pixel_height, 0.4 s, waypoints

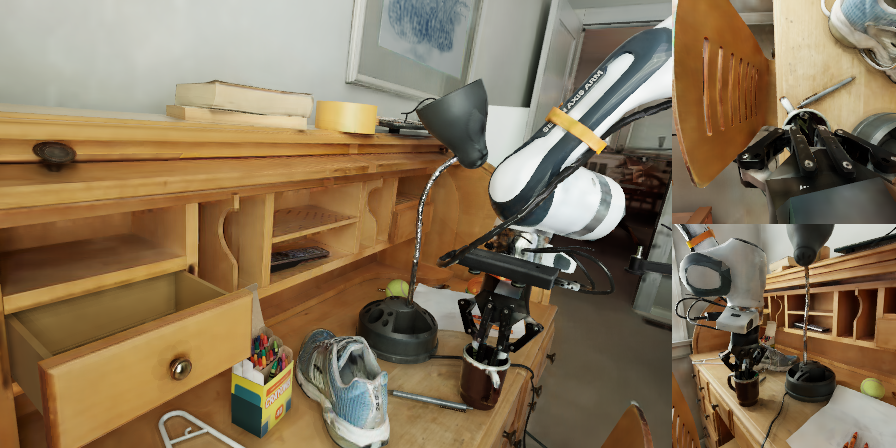R 277 354 567, -15 97 -22, -77 3 64, 16. Camera 436, 2 25 97, 100 -9 0

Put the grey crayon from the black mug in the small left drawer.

R483366073502501502501
